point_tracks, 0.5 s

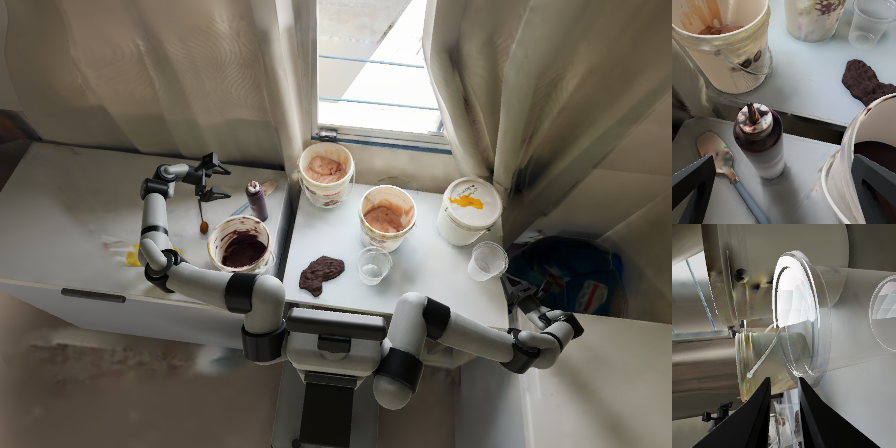R 554 177 1285, -44 -69 57, 7 61 79, 17. L -345 -127 1244, 79 18 58, 13 88 -45, 85. Camera 1346, 2 -46 -89
0: (531.1, 307.6, 1.216)
1: (506.2, 275.0, 1.271)
2: (503.1, 280.8, 1.300)
10: (189.1, 174.4, 1.174)
11: (227.3, 198.2, 1.220)
12: (227.3, 170.6, 1.267)

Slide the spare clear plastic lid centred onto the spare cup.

0: (530.4, 295.8, 1.203)
1: (503.3, 267.0, 1.276)
2: (502.1, 270.7, 1.290)
10: (189.1, 174.4, 1.174)
11: (227.3, 198.3, 1.220)
12: (227.3, 170.5, 1.267)
